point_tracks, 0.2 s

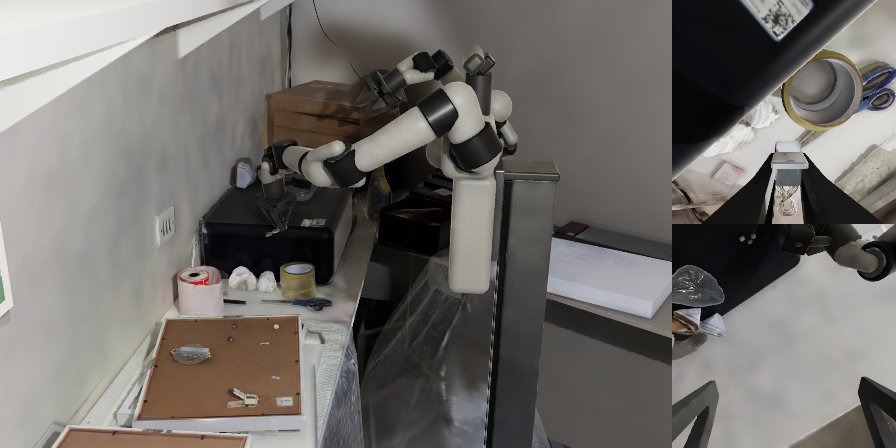R 68 -307 2077, -78 56 29, -42 -13 -90, 90. L -146 5 2089, 12 90 42, 65 25 -72, 15. Camera 905, 0 -94 -34
0: (398.6, 78.6, 2.043)
1: (369.8, 111.9, 2.126)
2: (353.5, 101.0, 2.028)
10: (273.4, 184.1, 2.038)
11: (284.5, 227.7, 2.076)
12: (276.5, 224.4, 2.101)

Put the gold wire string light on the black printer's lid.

10: (292.9, 169.2, 2.102)
11: (299.0, 212.1, 2.141)
12: (295.4, 210.1, 2.157)
